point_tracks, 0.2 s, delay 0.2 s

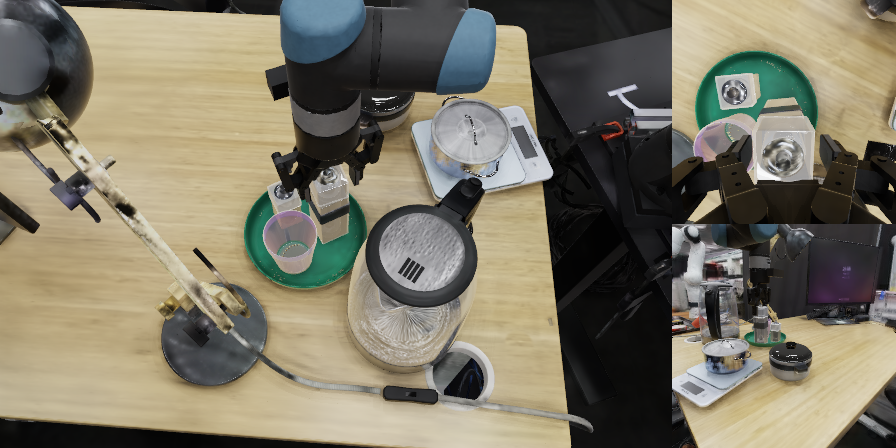R -8 -55 758, 2 45 89, 93 -33 15, 60. Camera 789, -1 -45 -89
0: (327.2, 128.8, 0.651)
1: (301.9, 192.8, 0.752)
2: (358.0, 173.5, 0.764)

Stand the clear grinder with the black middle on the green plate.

0: (327.7, 94.1, 0.599)
1: (290.4, 171.4, 0.697)
2: (369.2, 144.8, 0.714)
